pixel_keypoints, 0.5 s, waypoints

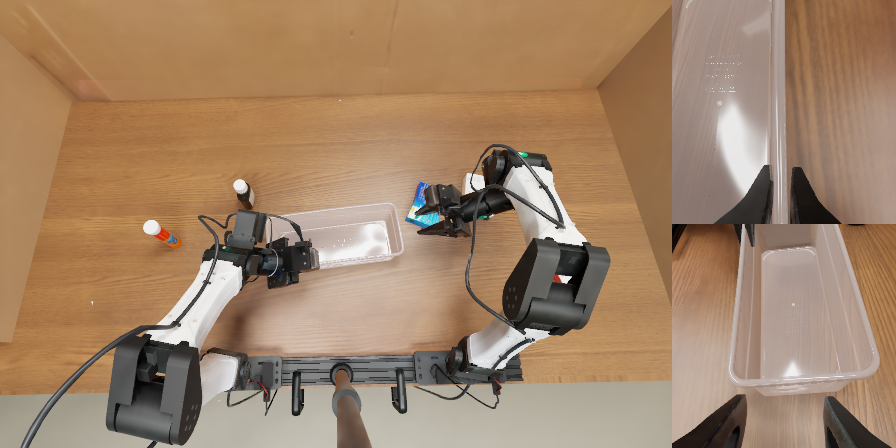R 190 -3 795, -79 29 54, -8 -92 39, 42. L -69 100 841, 66 16 74, 11 95 -30, 9. Camera 912, 0 -32 -95

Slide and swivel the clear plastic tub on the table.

R640466498587511500583476495 L429557499472571498471558496
